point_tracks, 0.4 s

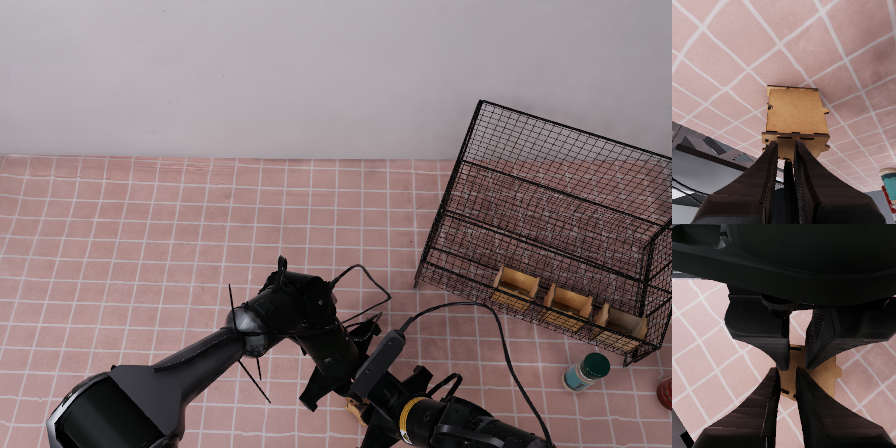R 47 253 836, -38 15 91, 62 -69 37, 14. L 31 235 849, 36 68 64, 65 -67 36, 12. Camera 939, 1 -47 -88
0: (412.4, 417.8, 0.726)
1: (362.1, 415.0, 0.829)
2: (376.6, 395.7, 0.842)
10: (327.0, 342.4, 0.772)
11: (365.0, 380.8, 0.854)
12: (350.7, 398.2, 0.843)

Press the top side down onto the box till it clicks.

0: (413.4, 418.5, 0.730)
1: (364.0, 416.1, 0.833)
2: (378.7, 396.6, 0.846)
10: (328.1, 345.2, 0.774)
11: (365.2, 384.2, 0.856)
12: (351.1, 400.8, 0.845)
